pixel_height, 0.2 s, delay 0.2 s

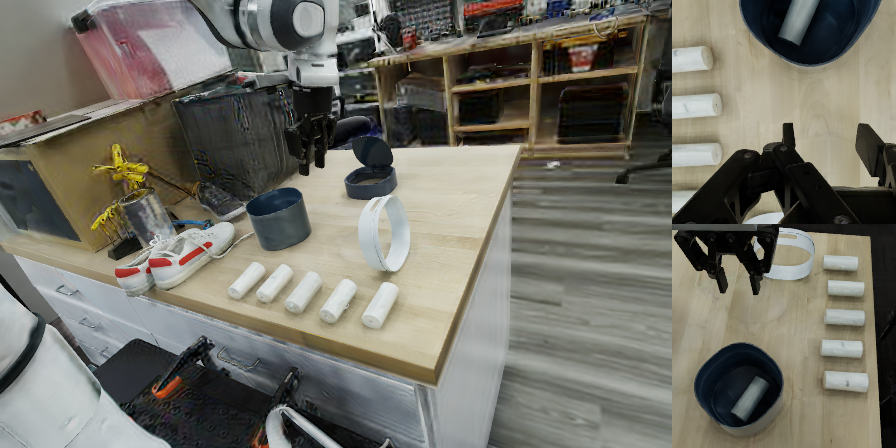R -108 255 732, -26 96 1, 54 14 83, 48. Camera 433, -11 48 87, 98 22 0

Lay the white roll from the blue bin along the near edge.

R272179148484501482499
